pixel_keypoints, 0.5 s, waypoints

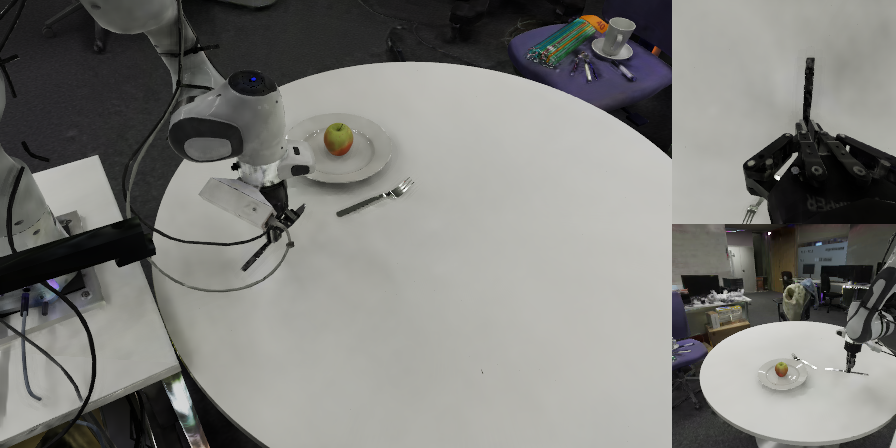R -122 20 1071, 1 67 74, -83 -40 38, 9. Camera 852, 0 -68 -73

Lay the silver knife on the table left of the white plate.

R426446493436517495427511491
